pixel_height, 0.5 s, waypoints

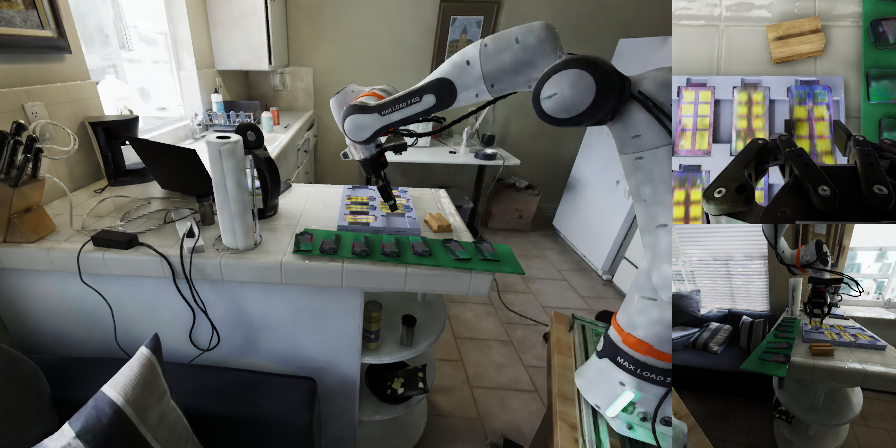R 170 386 894, 46 89 -4, -9 0 -100, 48. Camera 460, 0 45 89, 100 -1 0

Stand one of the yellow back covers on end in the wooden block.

R416184137496493575460
